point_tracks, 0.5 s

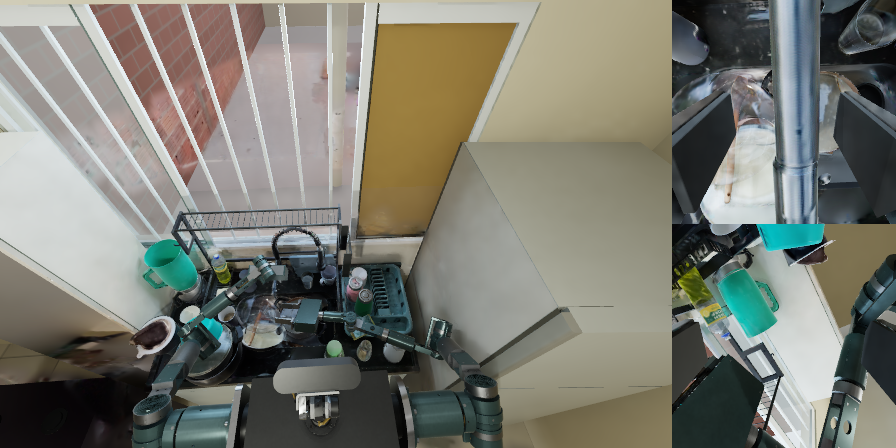R -221 363 1134, -99 -4 11, -12 35 -93, 80. L -286 256 1276, -1 43 90, 100 0 1, 50. Camera 1544, 1 -65 -76
0: (310.8, 314.9, 1.120)
1: (285.5, 305.1, 1.180)
2: (278.2, 321.1, 1.088)
10: (268.4, 272.4, 1.167)
11: (281.5, 279.6, 1.276)
12: (266.3, 279.5, 1.275)

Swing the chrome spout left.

0: (310.8, 314.9, 1.120)
1: (285.5, 305.1, 1.180)
2: (278.1, 321.0, 1.088)
10: (264.8, 274.1, 1.180)
11: (278.7, 281.8, 1.286)
12: (263.9, 280.5, 1.290)
